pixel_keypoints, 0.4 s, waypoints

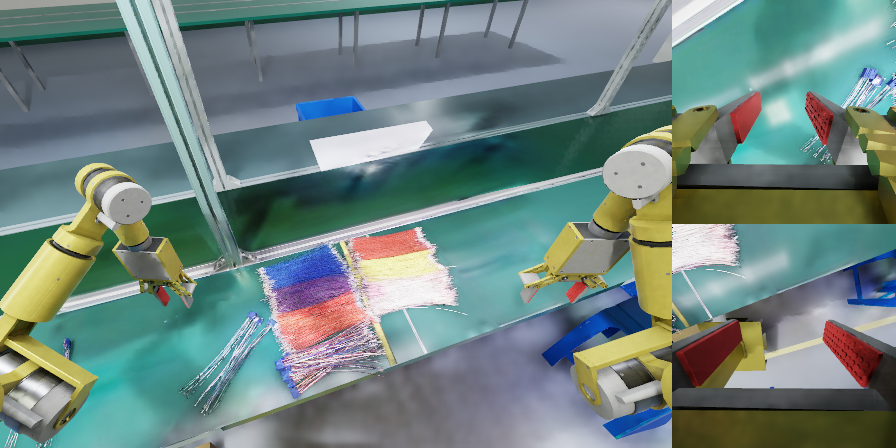R 432 153 655, 1 71 70, 100 0 -1, 83. L -377 181 758, 1 71 70, 100 5 -6, 49. Base. Camera 764, -1 -71 -71

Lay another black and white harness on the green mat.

R739556500684611500734611500 L373550531401602522373593532 B500500500
